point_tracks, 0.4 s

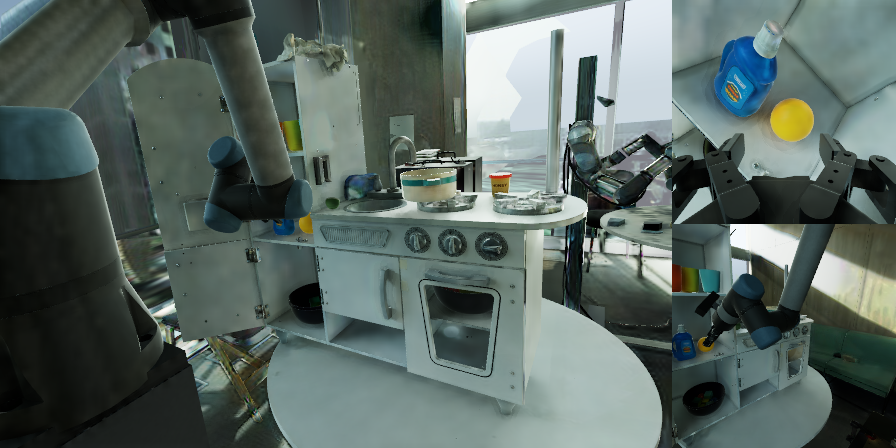R -126 -36 1016, 37 40 84, 81 -58 -8, 70. Camera 639, -10 -97 -23
0: (267.2, 190.2, 0.916)
1: (277.3, 220.6, 1.020)
2: (303.3, 201.6, 1.013)

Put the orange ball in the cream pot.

0: (275.9, 194.6, 0.940)
1: (285.0, 223.7, 1.044)
2: (310.3, 204.7, 1.037)
